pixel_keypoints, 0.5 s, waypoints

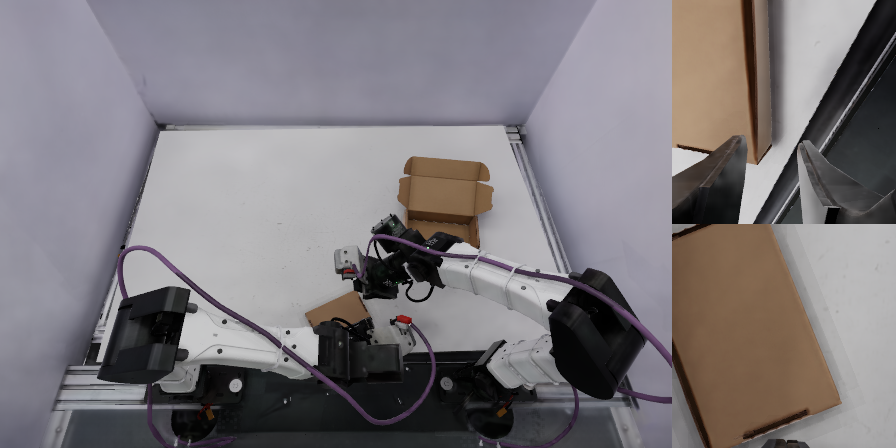R 65 155 819, -62 44 65, -5 -85 53, 0. L 19 250 766, 23 5 97, 41 90 -14, 24. Camera 862, 0 -51 -86

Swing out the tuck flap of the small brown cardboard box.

R566587532527623522526610522 L494704544512694537503662538
